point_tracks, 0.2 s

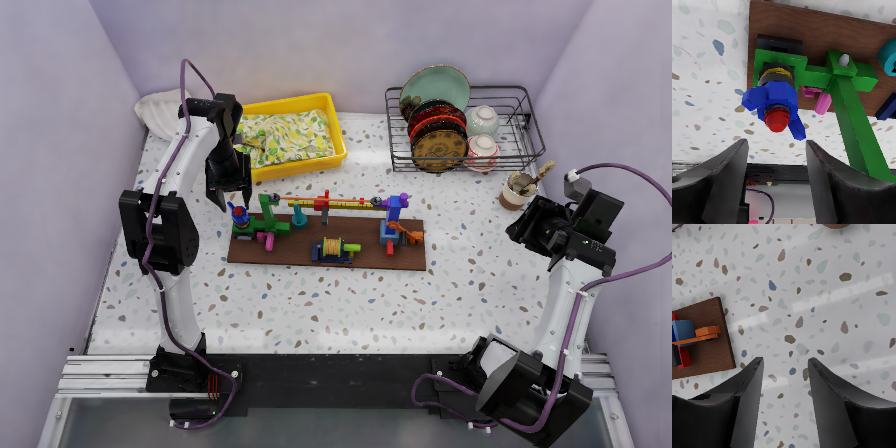R 388 15 889, -1 -31 95, 92 37 13, 36. L -233 -46 969, 0 50 86, 99 -12 7, 47. Camera 966, 1 -49 -87
0: (547.9, 252.4, 0.774)
1: (508.6, 226.4, 0.885)
2: (531.3, 236.2, 0.892)
10: (222.5, 172.1, 0.865)
11: (249.4, 202.3, 0.971)
12: (220.0, 205.6, 0.967)

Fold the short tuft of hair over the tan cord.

0: (547.4, 234.3, 0.789)
1: (520.9, 211.1, 0.903)
2: (543.0, 225.9, 0.902)
10: (222.5, 172.1, 0.865)
11: (249.3, 202.3, 0.971)
12: (220.2, 205.6, 0.967)
